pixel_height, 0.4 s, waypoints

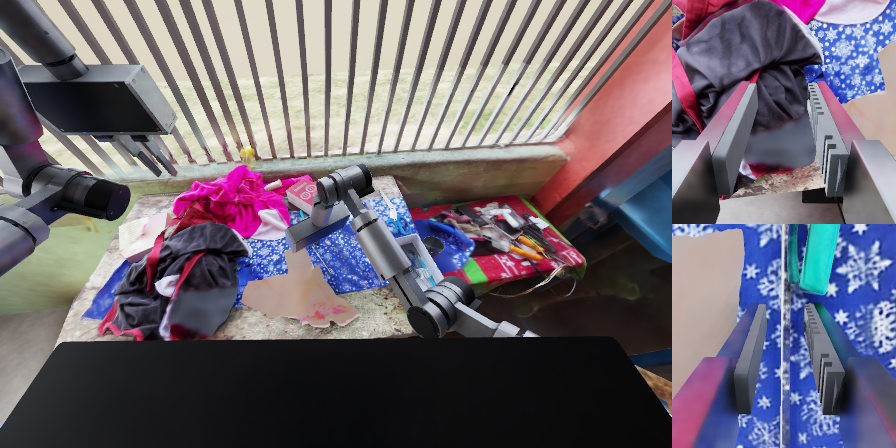R -71 585 386, -17 96 24, 83 1 55, 17. L -334 273 353, 0 99 15, 100 0 1, 23. Base. Head 0 52. Camera 611, 0 78 62, 100 0 0

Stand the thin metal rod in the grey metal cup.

R314247015500500500498 L163170337500500500499 B500500500 E500500
